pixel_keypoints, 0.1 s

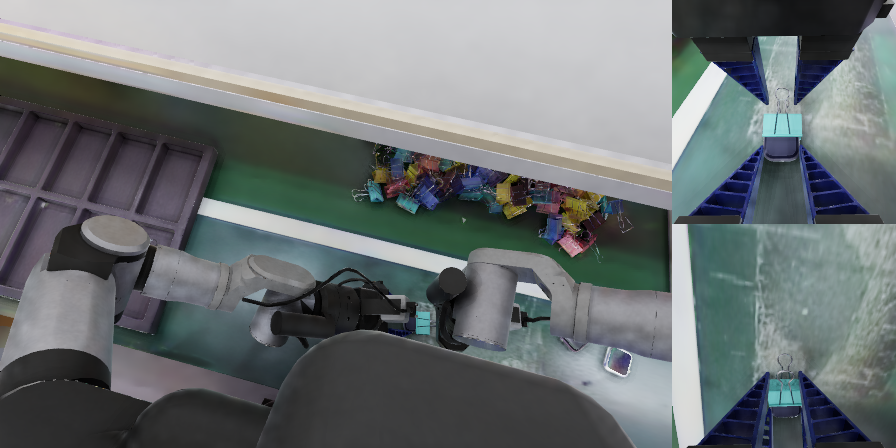R 199 188 832, 8 32 94, -8 95 -32, 32. L 138 188 845, 82 22 53, -5 95 -32, 39. Camera 876, 0 -32 -95

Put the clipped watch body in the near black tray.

R615635489605623492605670490 L522635499571653506571637492
